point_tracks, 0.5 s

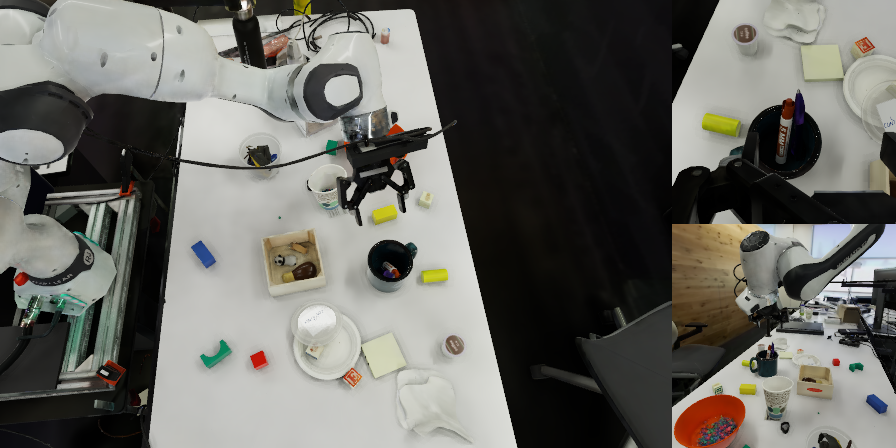R 91 -11 859, 21 89 40, -95 29 -15, 88. Camera 999, -1 -45 -89
0: (370.8, 161.5, 0.810)
1: (406.3, 211.0, 0.866)
2: (356.1, 226.5, 0.851)

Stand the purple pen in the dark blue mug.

done
